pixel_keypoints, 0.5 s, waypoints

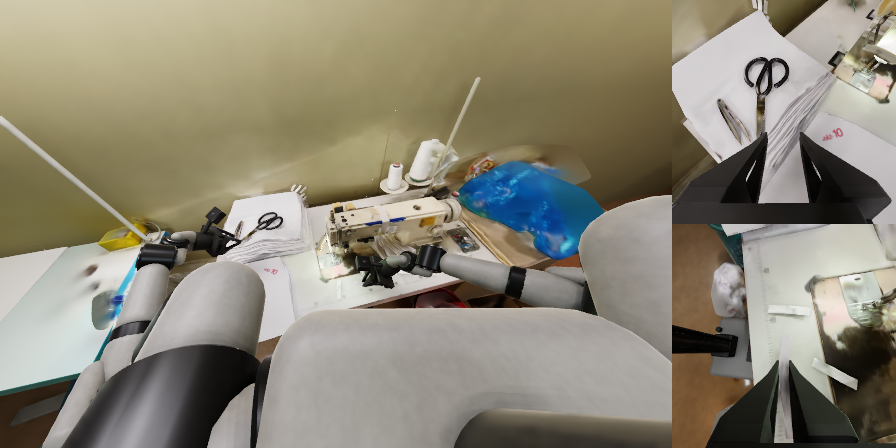R 102 206 654, -57 62 54, -9 -70 71, 11. L -361 55 668, 45 3 89, 79 45 -42, 39. Base. Camera 669, -2 -68 -74

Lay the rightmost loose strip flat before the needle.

R553569480527589511528582499 L362526500405530497394516503 B500500500
